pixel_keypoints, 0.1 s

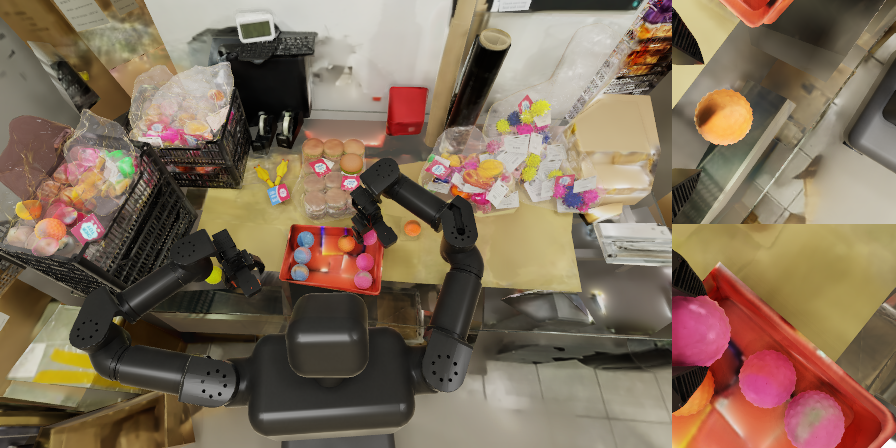R 109 41 1226, 11 43 90, -83 54 -15, 47. L -287 179 1167, 1 49 87, -84 48 -26, 81. Camera 1198, -1 -49 -87

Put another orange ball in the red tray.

R530494500535514497530520503 L403561500397595499427569501
